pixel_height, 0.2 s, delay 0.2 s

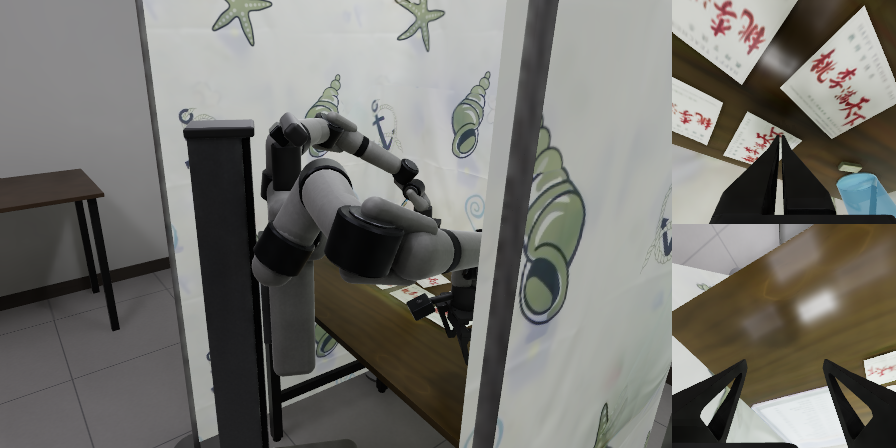R 242 536 782, -1 100 -2, -14 1 99, 89. L 272 580 1372, 5 100 3, -89 4 45, 3. Base. Camera 616, 0 34 94, 100 0 0

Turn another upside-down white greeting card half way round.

R461345079500500500500 L418245038501531499499 B500500500
